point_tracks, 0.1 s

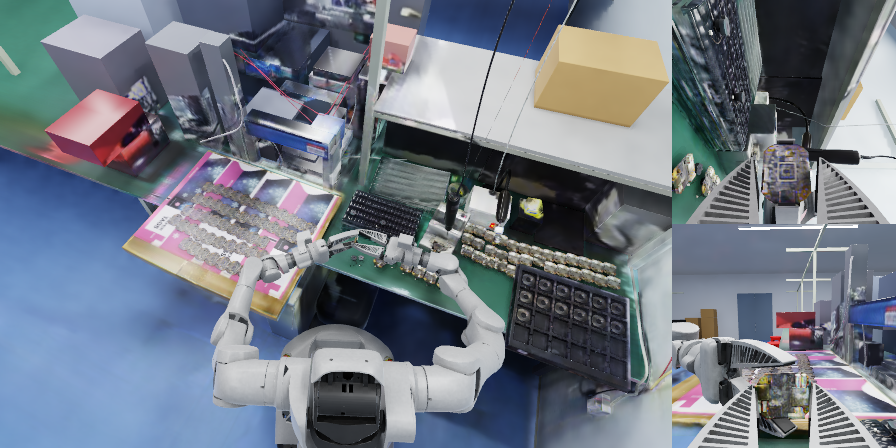R 83 55 1366, -93 -29 22, 36 -76 54, 53. L 69 54 1367, 93 -31 21, -1 -58 -82, 60. Camera 1332, 2 -57 -82
0: (388.7, 248.3, 1.340)
1: (354.8, 246.4, 1.346)
2: (361.1, 231.1, 1.386)
10: (324.5, 248.7, 1.343)
11: (354.6, 232.4, 1.334)
12: (353.9, 244.0, 1.400)

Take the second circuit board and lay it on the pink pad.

0: (388.8, 248.4, 1.340)
1: (355.5, 244.9, 1.350)
2: (360.5, 232.7, 1.382)
10: (324.8, 248.9, 1.342)
11: (354.7, 234.7, 1.345)
12: (354.3, 242.3, 1.389)
